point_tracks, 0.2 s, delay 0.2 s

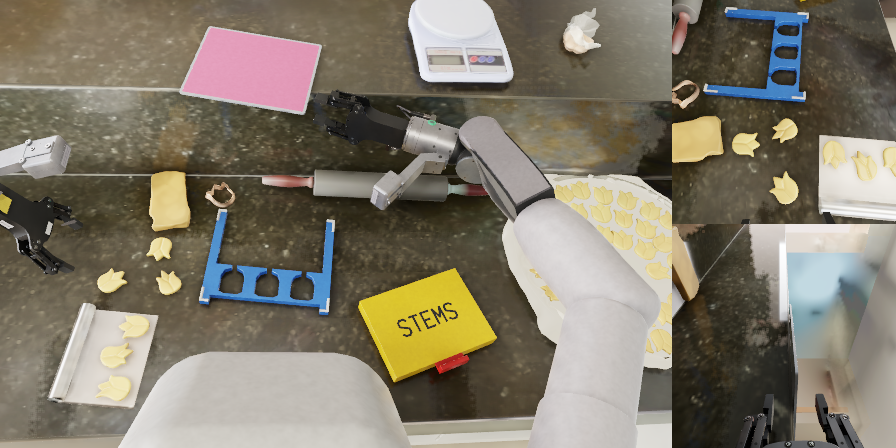R -20 -183 889, -95 -31 11, 9 -57 -82, 39. L -401 30 825, 42 49 77, 6 83 -56, 70. Camera 846, 9 -56 -82
0: (395.1, 131.8, 0.876)
1: (322.6, 123.6, 0.913)
2: (325.3, 96.5, 0.865)
10: (-2.6, 203.0, 0.733)
11: (62.2, 270.5, 0.800)
12: (74.7, 219.4, 0.850)

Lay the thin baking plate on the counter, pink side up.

0: (385.8, 130.6, 0.874)
1: (313.8, 117.5, 0.901)
2: (315.1, 101.2, 0.872)
